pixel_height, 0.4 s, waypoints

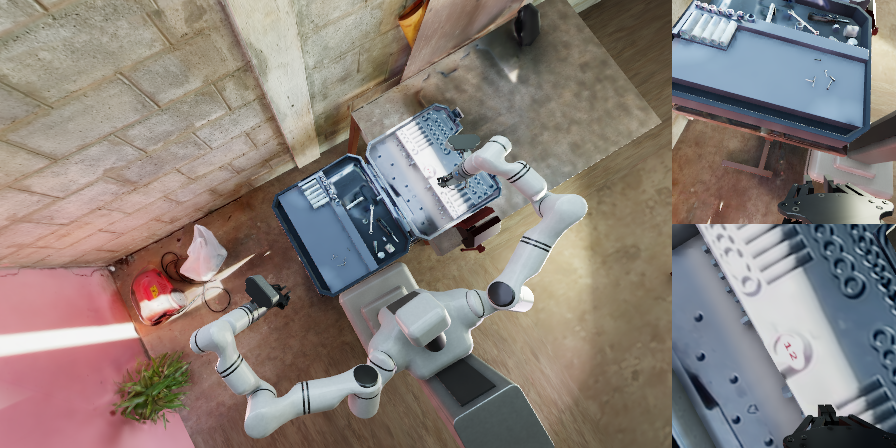R 405 1015 275, -3 100 -1, 100 3 5, 3. L -171 958 -109, 35 91 21, 70 -10 -71, 19. Camera 1086, 0 99 12, 100 0 0

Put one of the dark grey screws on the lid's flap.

R454183074501516497497 L285291128500500500501
